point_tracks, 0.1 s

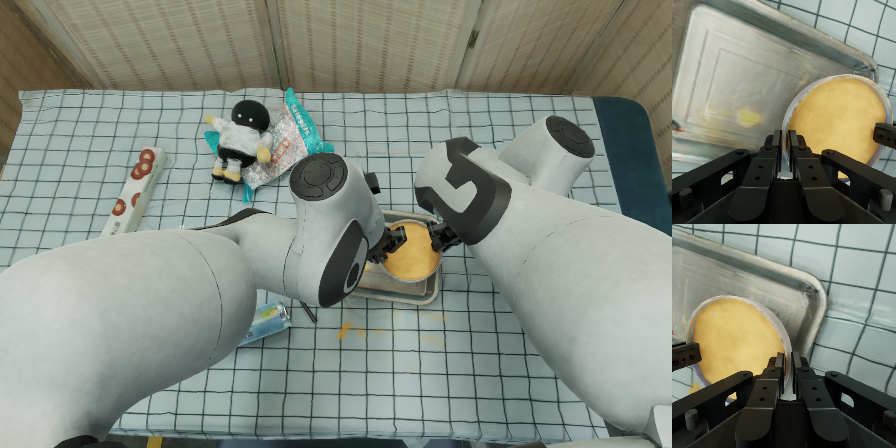R 190 37 828, -27 43 86, 95 -4 31, 7. L 74 55 820, 29 34 90, 94 -27 -20, 6. Camera 860, -2 -37 -93
0: (477.8, 214.4, 0.724)
1: (435.7, 244.9, 0.823)
2: (448.7, 244.0, 0.832)
10: (361.4, 233.5, 0.713)
11: (384.6, 253.2, 0.818)
12: (370.4, 257.0, 0.823)

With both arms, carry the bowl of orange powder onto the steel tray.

0: (475.4, 215.7, 0.733)
1: (435.9, 244.0, 0.836)
2: (445.7, 243.3, 0.842)
10: (359.9, 234.4, 0.724)
11: (381.6, 252.7, 0.831)
12: (371.0, 255.5, 0.835)
